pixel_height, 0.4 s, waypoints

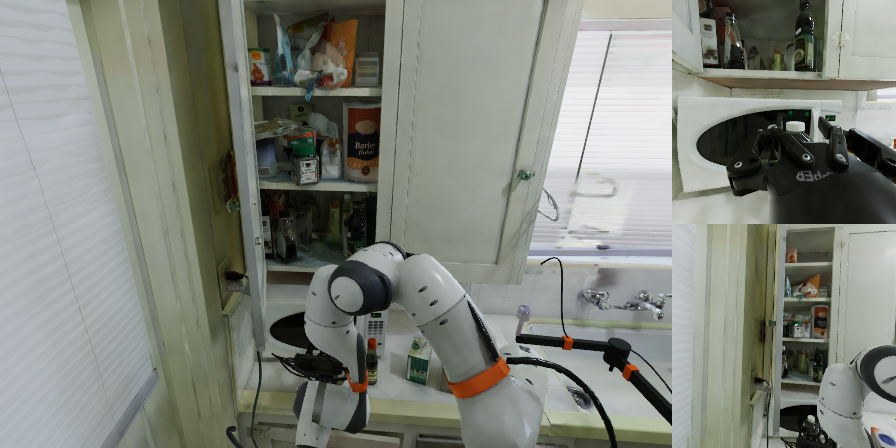R -8 760 963, 16 -25 95, 99 0 -16, 65. Camera 978, 0 37 93, 100 0 0

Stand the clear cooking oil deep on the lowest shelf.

R335328205496499501501
